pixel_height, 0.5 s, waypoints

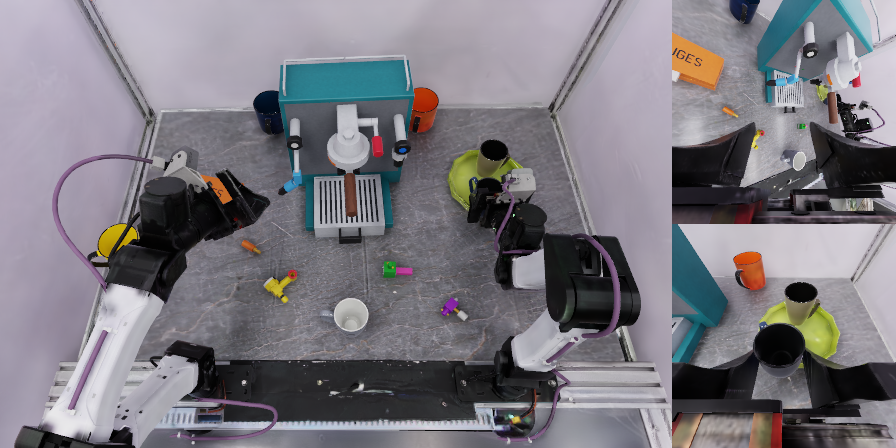R 325 868 557, -6 19 98, 100 3 5, 65. L -186 698 430, 35 47 81, 82 -58 -2, 84. Camera 952, -2 87 49, 100 2 0

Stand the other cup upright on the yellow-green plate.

R498180084511495497459 L244208254500500500500
